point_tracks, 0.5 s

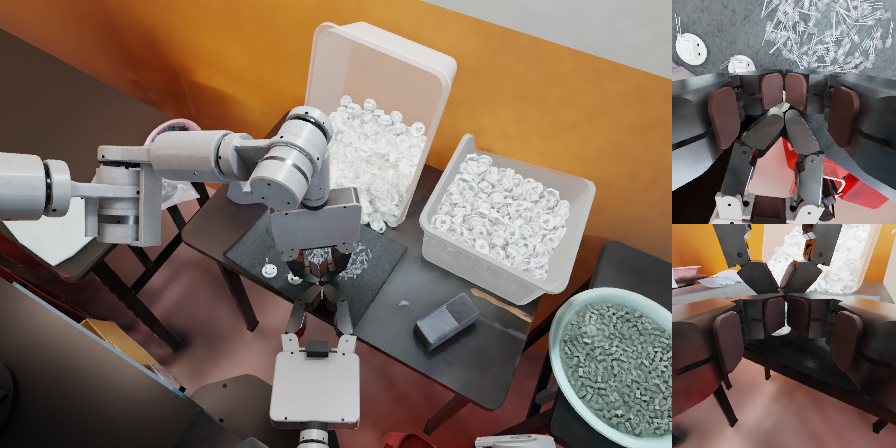R -30 138 967, 3 -73 68, 100 4 1, 12. L -35 110 986, -1 54 84, 99 -9 6, 12. Camera 932, 0 -53 -85
0: (318.9, 340.0, 0.886)
1: (314.3, 288.6, 0.967)
2: (329.5, 289.2, 0.967)
10: (318.3, 247.6, 0.885)
11: (327.2, 274.1, 0.987)
12: (312.4, 275.5, 0.985)

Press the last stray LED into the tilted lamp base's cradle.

0: (319.6, 340.4, 0.887)
1: (314.6, 289.3, 0.969)
2: (329.7, 289.8, 0.969)
10: (318.4, 249.7, 0.888)
11: (327.2, 275.9, 0.990)
12: (312.7, 277.3, 0.988)
